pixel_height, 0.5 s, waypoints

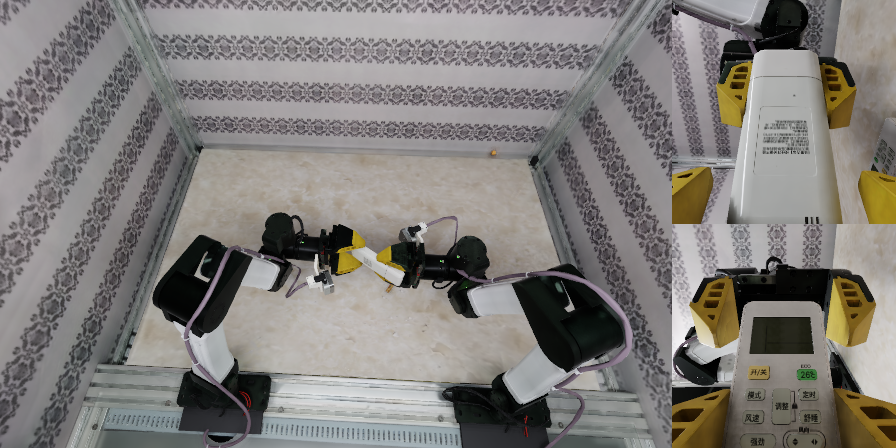R 94 697 335, -100 0 7, 0 100 -1, 53. L 47 697 363, 99 1 -11, -1 100 -2, 83. Camera 872, -1 85 53, 100 1 0

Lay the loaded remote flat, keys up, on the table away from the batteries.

R382254175503501499485 L344255177494497501501
